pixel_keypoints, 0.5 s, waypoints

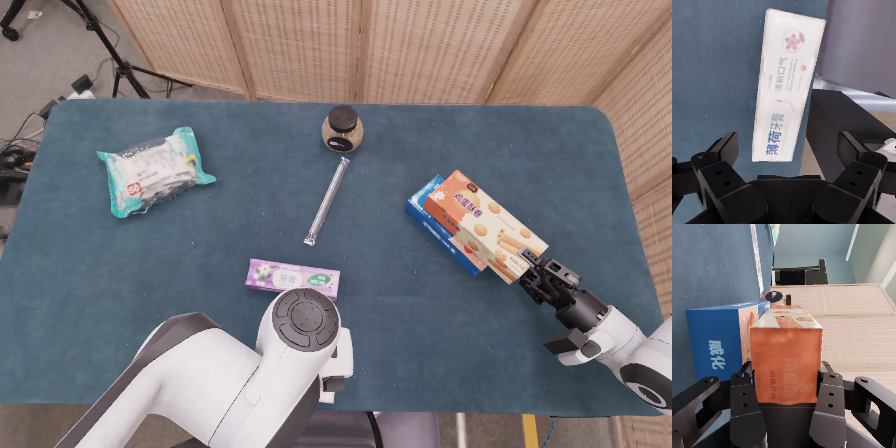R 354 70 765, -67 -68 31, -2 -40 -92, 43. L -100 256 675, -22 50 84, 7 87 -49, 85. Camera 842, 0 -35 -94

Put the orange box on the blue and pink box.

R738627495680563491692549496 L465727546443781552449681536
